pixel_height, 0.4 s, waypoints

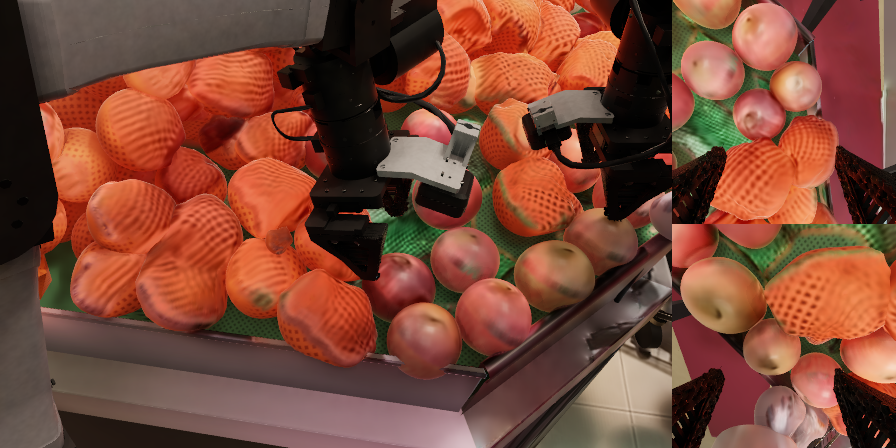R 282 436 405, 3 99 -13, 6 13 99, 94. L 31 416 320, 23 95 -22, -34 -13 -93, 94. Camera 548, -3 78 63, 100 3 0

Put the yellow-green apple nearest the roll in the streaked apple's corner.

R613184115495498498500 L402262113493523497500
